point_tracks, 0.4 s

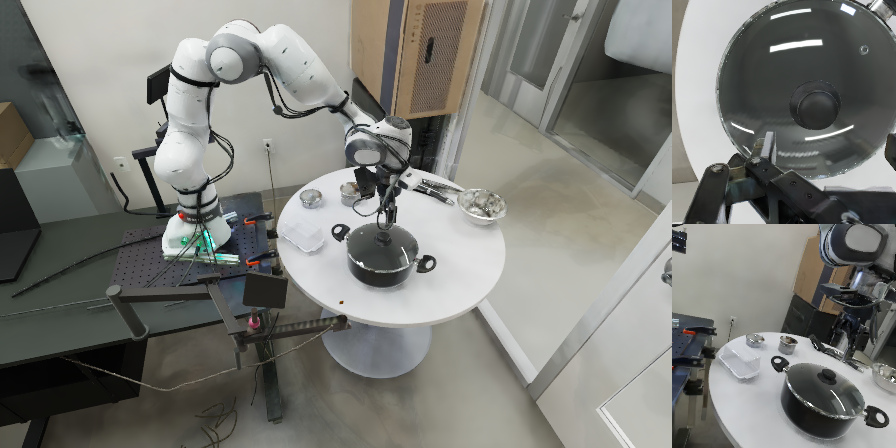R 159 -14 1199, -1 74 67, -11 -67 74, 81. Camera 1022, 0 -74 -67
0: (389.3, 189.7, 1.118)
1: (388.6, 230.2, 1.161)
2: (382.0, 209.6, 1.236)

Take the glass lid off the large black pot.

0: (387.1, 203.2, 1.150)
1: (386.7, 242.0, 1.194)
2: (380.4, 221.2, 1.268)
